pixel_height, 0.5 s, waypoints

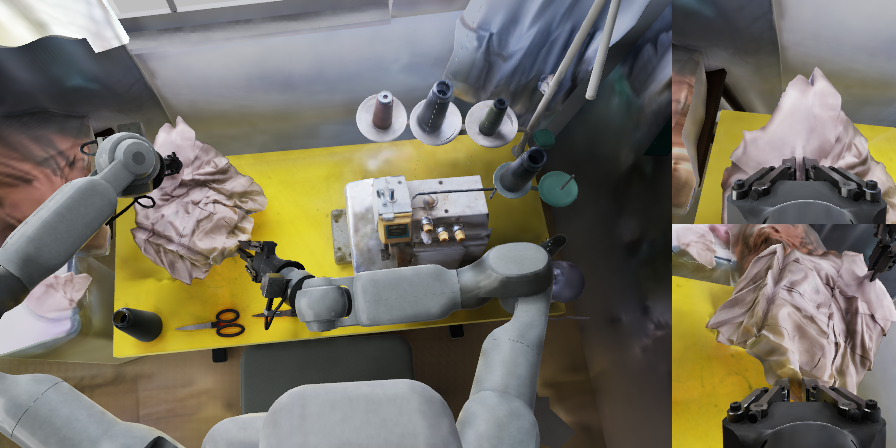R -214 1164 317, -62 59 51, 22 -50 84, 16. L -368 1087 474, -10 91 40, 98 1 22, 9. Camera 1324, 0 95 30, 100 0 0

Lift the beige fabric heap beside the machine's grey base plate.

R254278139484532518484 L219174217499539500491
